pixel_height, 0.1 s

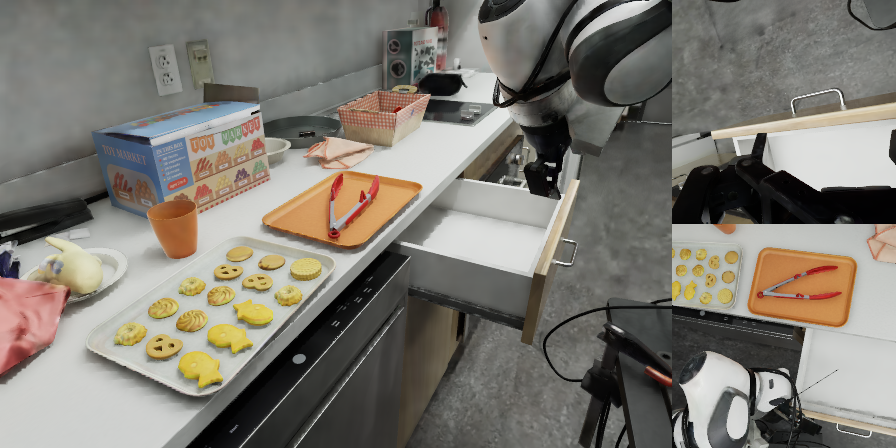R 366 280 683, 50 79 35, -58 61 -54, 88. Camera 577, -2 46 89, 100 5 0

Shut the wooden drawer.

R614196268494471485501
